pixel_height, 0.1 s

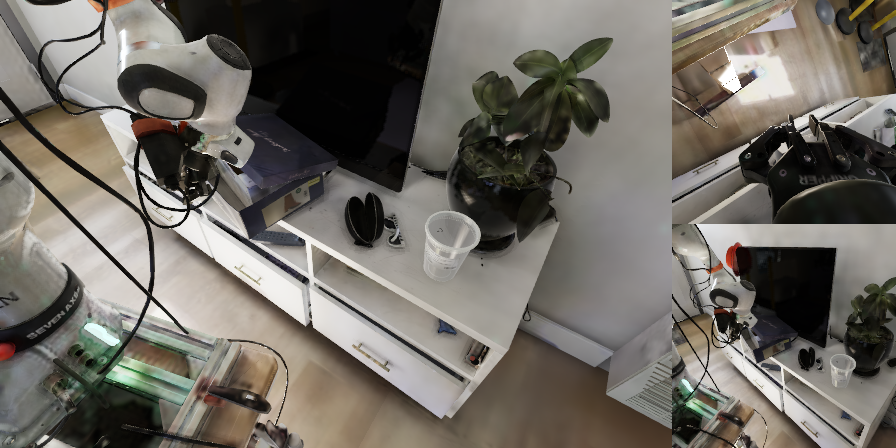R -324 491 560, -50 86 8, -49 -36 79, 32. Camera 1203, 0 72 69, 100 0 0

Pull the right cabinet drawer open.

R203204673498510504499
